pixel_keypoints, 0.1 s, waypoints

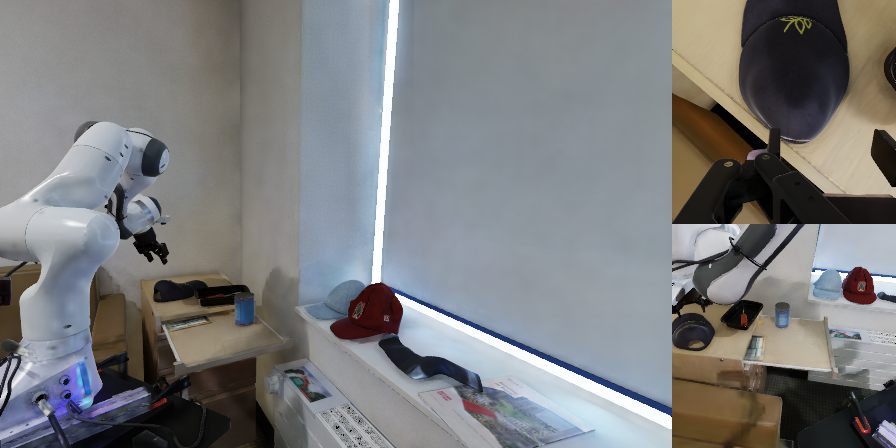R -729 152 1510, 10 80 59, 95 10 -31, 65. Camera 546, 3 -99 -13

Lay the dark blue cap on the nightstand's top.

R309518479314552477328555479
